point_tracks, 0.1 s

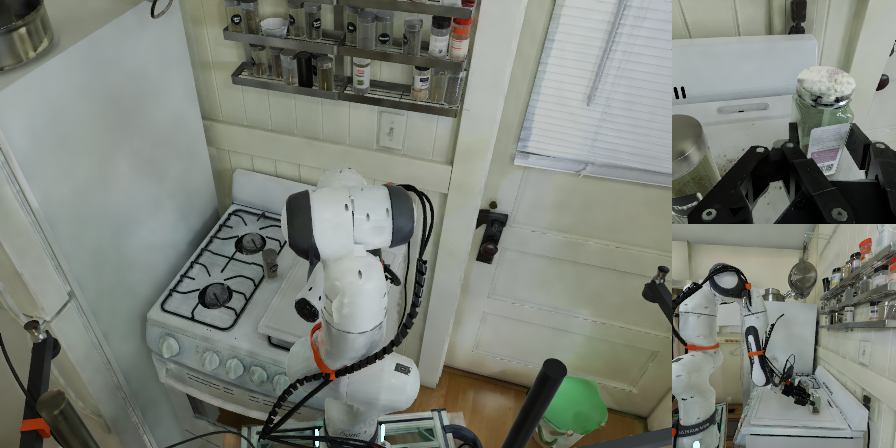R 93 94 1528, 47 -32 82, 87 33 -37, 43. Camera 1236, 0 -73 -68
0: (349.9, 274.2, 1.429)
1: (359.0, 253.5, 1.539)
2: (379.0, 261.5, 1.516)

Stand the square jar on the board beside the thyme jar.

0: (349.9, 275.2, 1.428)
1: (365.2, 257.2, 1.531)
2: (372.7, 260.2, 1.522)
